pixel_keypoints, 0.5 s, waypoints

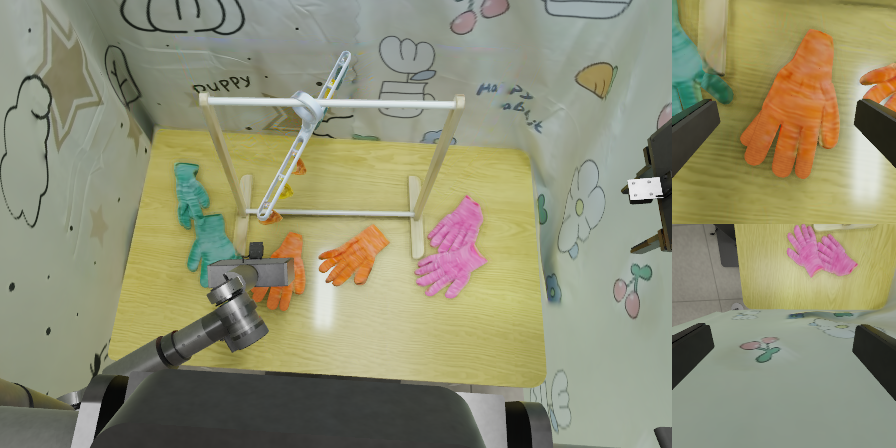R 404 -9 665, -5 37 93, 8 -92 37, 80. L -154 87 1076, 7 -6 100, 100 -4 -7, 80. Camera 1148, 0 -36 -93

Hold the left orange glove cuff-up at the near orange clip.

R859429500804543500793441500 L434562548468556541427537543
